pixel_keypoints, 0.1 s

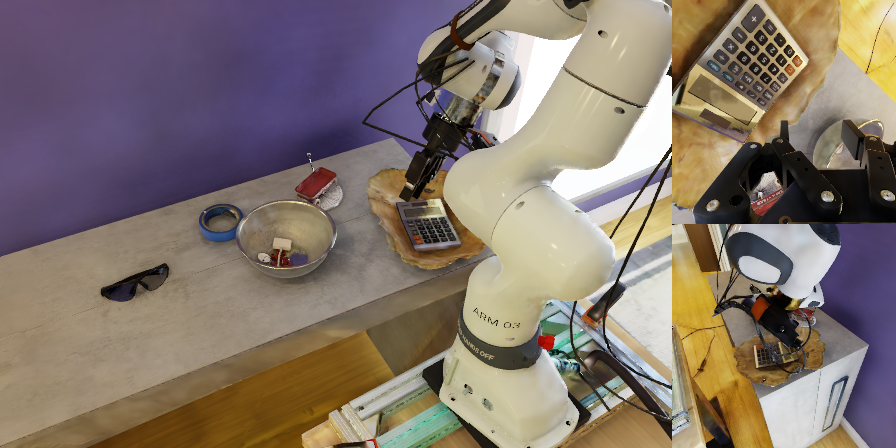R 149 -59 1393, -43 85 31, -42 12 -90, 55. Camera 1032, 0 -73 -68

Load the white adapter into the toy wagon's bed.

R578383478553453486553474489
